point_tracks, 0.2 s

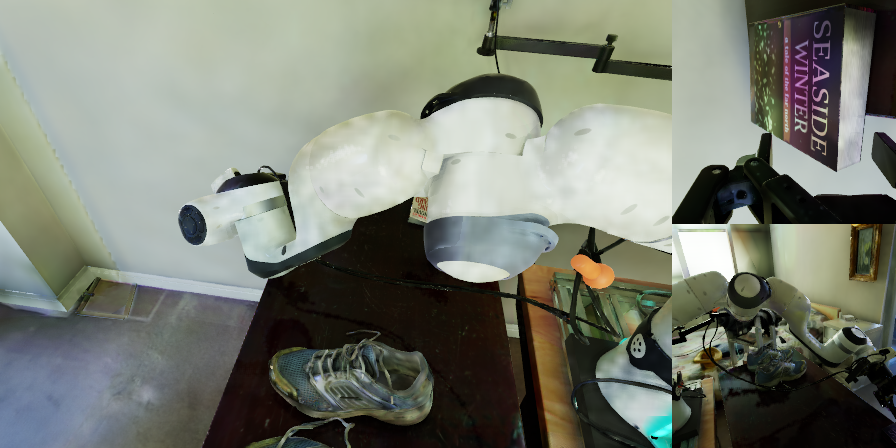R -127 -60 957, 32 -19 93, -16 96 25, 75. Camera 642, 0 -74 -67
0: (260.2, 206.9, 0.845)
1: (286.9, 180.8, 0.945)
2: (282.2, 218.1, 0.968)

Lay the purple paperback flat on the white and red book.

0: (265.0, 206.9, 0.876)
1: (289.8, 182.1, 0.977)
2: (284.7, 218.4, 1.000)
